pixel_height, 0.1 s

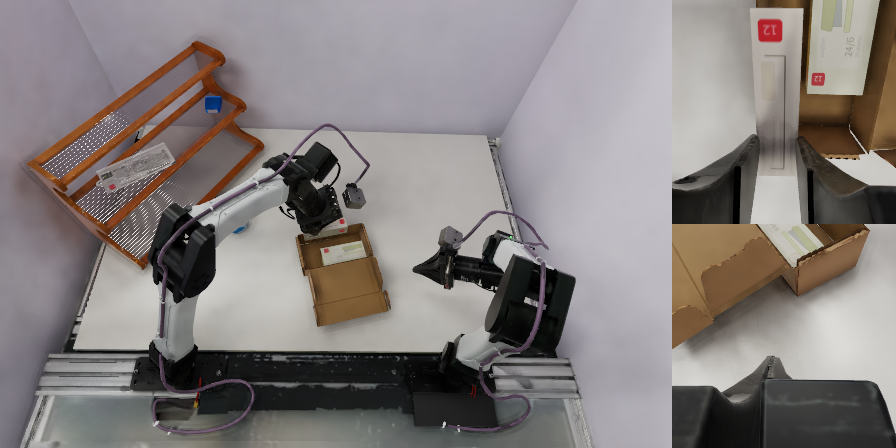R 238 883 417, -91 29 30, 31 0 95, 0. L -11 857 515, 39 91 13, 25 3 -97, 27. Camera 969, 4 85 52, 100 -5 0

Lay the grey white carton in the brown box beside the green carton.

R418269086500500500500 L316232087498499502493
